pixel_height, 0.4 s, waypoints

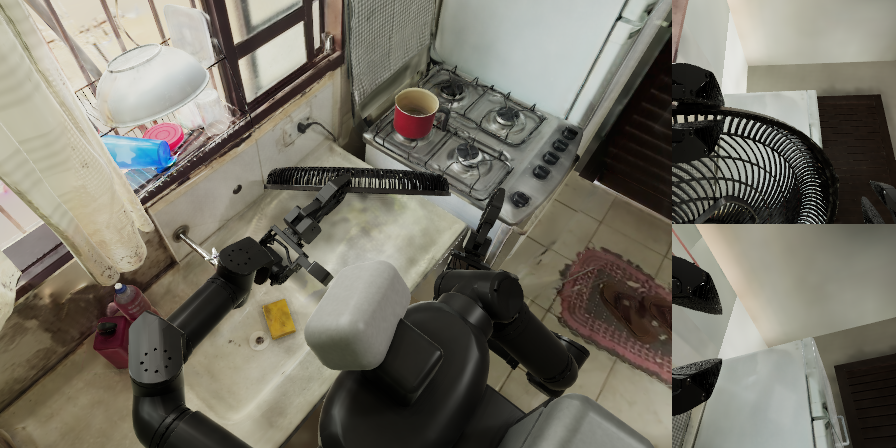R 406 862 705, 36 -69 63, 25 72 65, 45. L 23 763 656, 69 -33 64, 19 94 28, 11. Camera 1265, 0 82 58, 100 0 0

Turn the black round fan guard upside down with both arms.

R501192403500500500499 L346185490501500501489
